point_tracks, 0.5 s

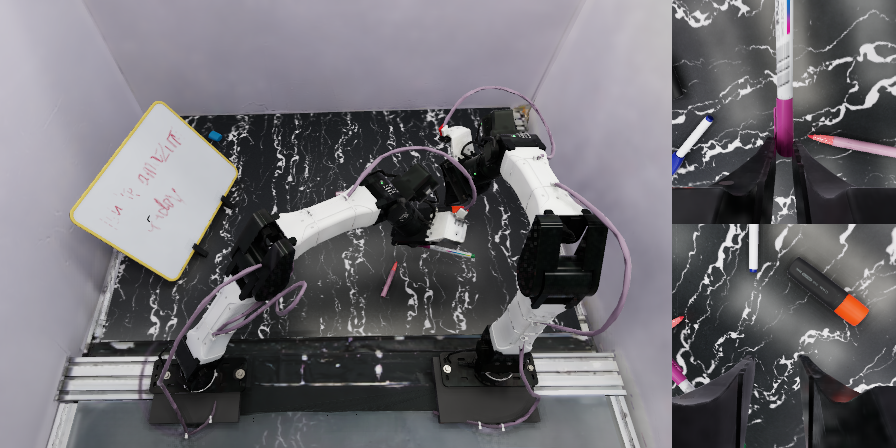R 273 -64 998, -38 16 91, 80 -43 41, 34. L 183 40 980, 58 43 69, -26 90 -35, 12. Camera 970, 0 -51 -86
0: (489.9, 183.7, 0.889)
1: (445.2, 201.1, 0.987)
2: (461.2, 191.6, 1.009)
10: (390.3, 218.1, 0.897)
11: (414.6, 247.9, 0.974)
12: (417.4, 235.0, 0.985)

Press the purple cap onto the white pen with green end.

0: (484.6, 172.8, 0.938)
1: (447.2, 186.8, 1.047)
2: (464.5, 177.6, 1.061)
10: (409.9, 232.6, 0.914)
11: (429.9, 258.0, 0.998)
12: (429.5, 250.2, 1.008)
